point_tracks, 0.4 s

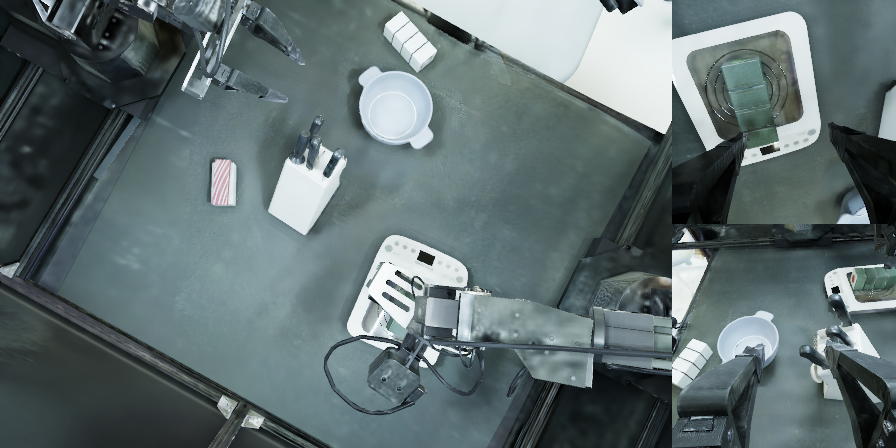R -61 -184 579, 85 40 36, -42 91 -2, 45. L 98 106 649, -16 10 98, -84 -54 -8, 63. Camera 784, 0 -8 -100
0: (197.2, 25.7, 0.536)
1: (298.9, 54.7, 0.579)
2: (277.1, 101.5, 0.578)
10: (437.6, 304.6, 0.531)
11: (381.1, 283.2, 0.646)
12: (429.2, 314.0, 0.653)

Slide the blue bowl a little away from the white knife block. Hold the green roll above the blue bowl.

0: (257.8, 19.4, 0.532)
1: (339.6, 53.1, 0.608)
2: (326.8, 85.9, 0.609)
10: (427.9, 333.2, 0.539)
11: (392.0, 293.0, 0.658)
12: (438.9, 317.8, 0.658)
